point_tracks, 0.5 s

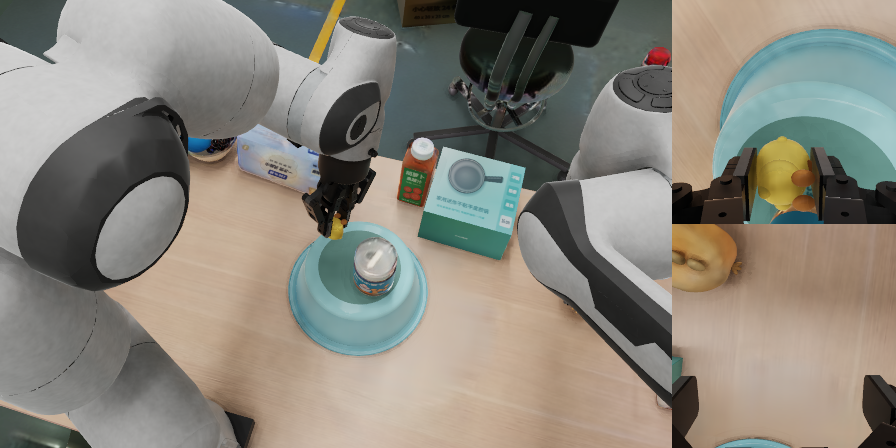R 308 58 776, 11 53 84, -17 84 -51, 85. L -3 -4 942, -12 71 69, 73 -41 55, 28. Camera 968, 0 -51 -86
0: (595.0, 218.9, 0.675)
1: (570.8, 234.1, 0.803)
2: (573.0, 304.9, 0.749)
10: (344.1, 162.3, 0.859)
11: (345.0, 215.3, 0.955)
12: (322.7, 227.7, 0.929)

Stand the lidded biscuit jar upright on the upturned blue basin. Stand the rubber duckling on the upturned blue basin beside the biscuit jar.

0: (595.9, 221.4, 0.674)
1: (568.7, 235.5, 0.802)
2: (573.1, 306.9, 0.749)
10: (355.9, 179.6, 0.878)
11: (349.0, 234.2, 0.966)
12: (340.5, 239.6, 0.954)
